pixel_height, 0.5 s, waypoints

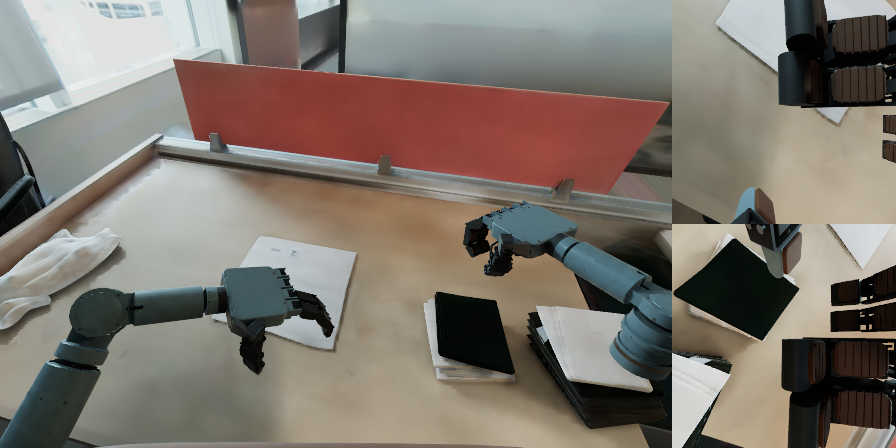R 312 473 442, -1 99 -11, -6 -11 -99, 46, tips -73 -71 110, -81 -127 117, -58 -138 114, -14 -82 62, 5 -92 54. L -93 544 297, -19 96 -19, 68 27 68, 124, tips -81 55 119, -109 193 102, -83 205 98, -12 83 62, 8 92 53. Base. Camera 677, 1 65 76, 100 -2 0

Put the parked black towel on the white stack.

done
